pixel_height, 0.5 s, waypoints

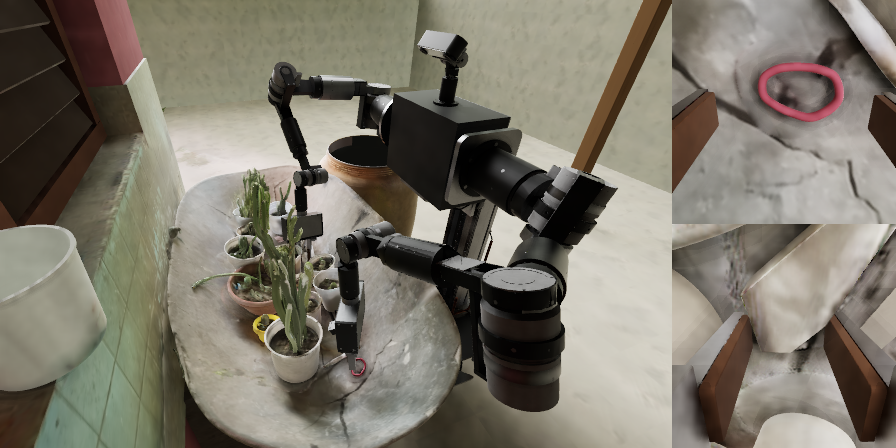R -114 788 926, 4 94 -34, 85 15 51, 30. L 44 702 479, 8 99 -12, 18 10 98, 62. Camera 791, 0 56 83, 100 0 0

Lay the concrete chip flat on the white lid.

R307248047500500500494 L354353089500500500501
